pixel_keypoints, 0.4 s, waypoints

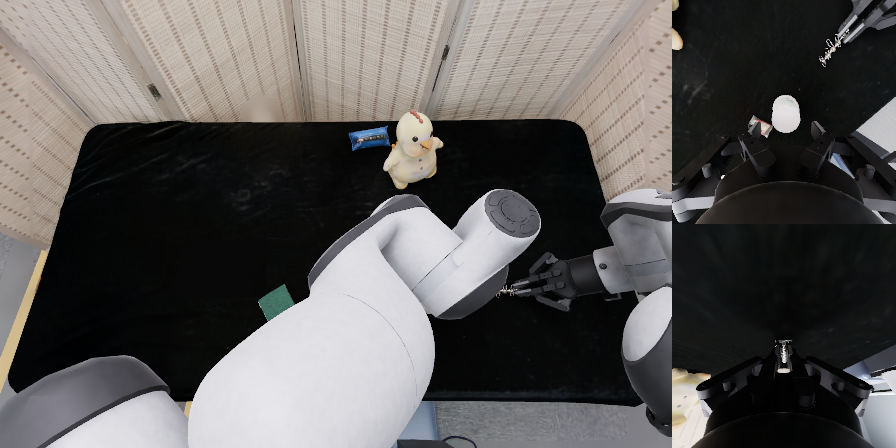R 427 146 819, -65 33 68, 4 91 -41, 10. L 213 119 728, 1 41 91, 64 70 -31, 80. Camera 843, -1 -40 -92

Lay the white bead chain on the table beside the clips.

R745578500685590499687602504 L622561500624617499586559501
